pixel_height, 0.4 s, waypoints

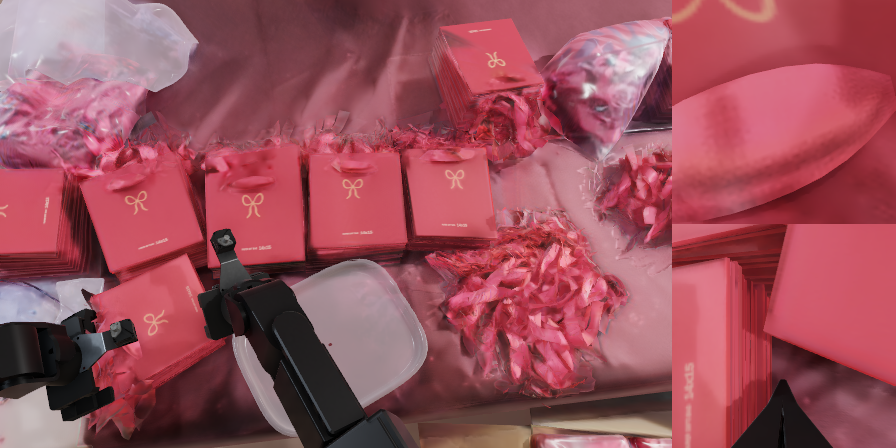R -109 811 243, -44 85 29, 85 29 44, 0. L -253 816 149, 36 92 13, 37 -1 -93, 83. Camera 831, 7 90 42, 100 -8 0

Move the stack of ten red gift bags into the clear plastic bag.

R219305012499500501500 L111366007501500501501
